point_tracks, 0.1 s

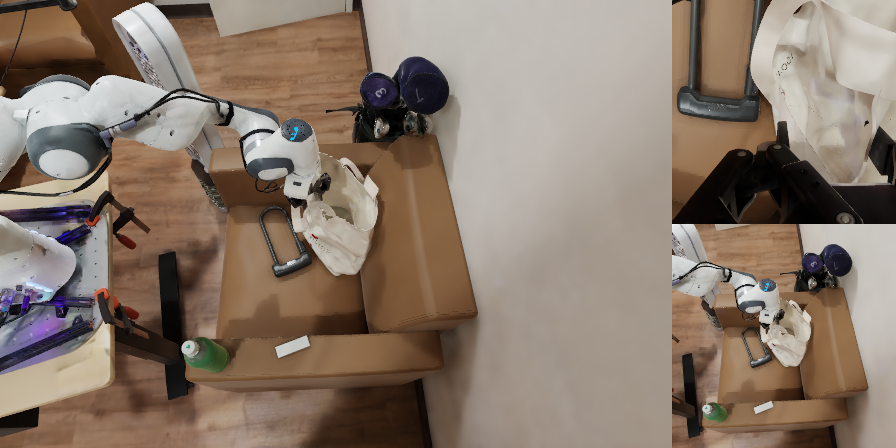R -76 -68 1162, 4 42 91, 85 -49 19, 57. Camera 1054, 0 -45 -89
0: (307.0, 181.5, 1.054)
1: (300.4, 207.9, 1.155)
2: (322.1, 196.0, 1.170)

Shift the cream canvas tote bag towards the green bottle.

0: (311.7, 183.2, 1.073)
1: (306.1, 208.9, 1.176)
2: (327.4, 196.7, 1.188)
